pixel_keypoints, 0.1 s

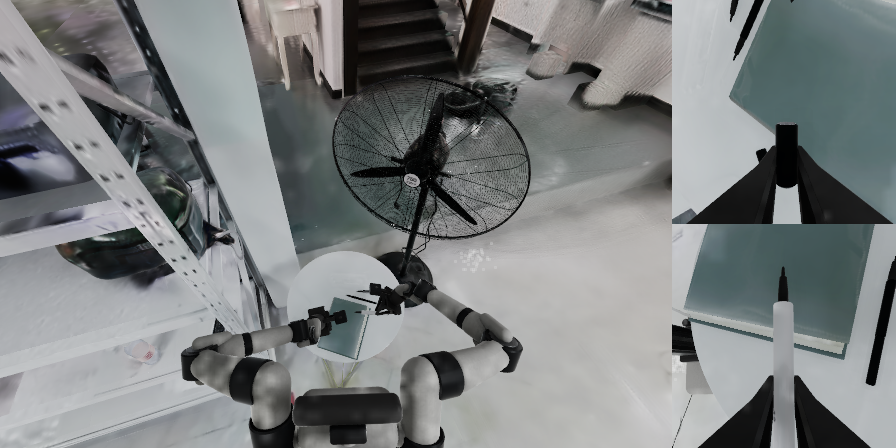R 164 340 1143, -57 65 50, 5 -57 82, 14. L -32 365 1142, 35 14 93, 23 95 -23, 14. Camera 1182, -3 -64 -77

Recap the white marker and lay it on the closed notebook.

R563619472542650472542643464 L481662471496653475496645470
